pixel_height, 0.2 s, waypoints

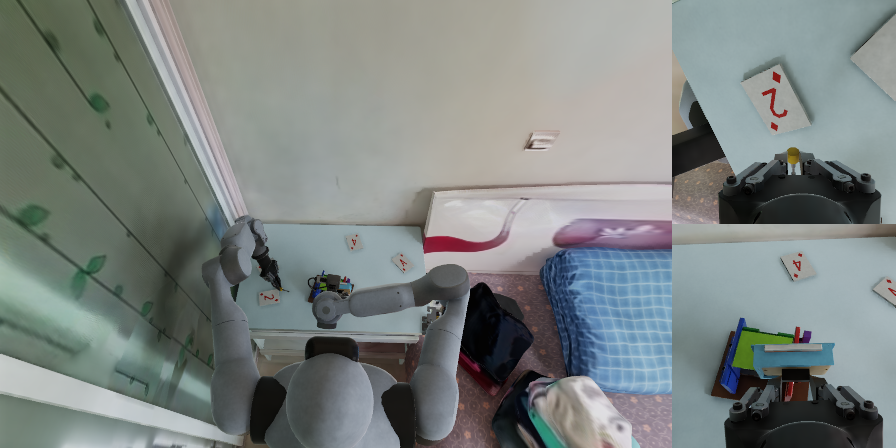R -9 1254 541, 12 85 52, 99 -7 -13, 31. L -254 1349 609, 33 85 -42, 27 34 90, 13. Camera 1396, -1 83 56, 100 2 0

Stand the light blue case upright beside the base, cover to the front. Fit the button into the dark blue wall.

R335292144499506502485 L280287046500504497487
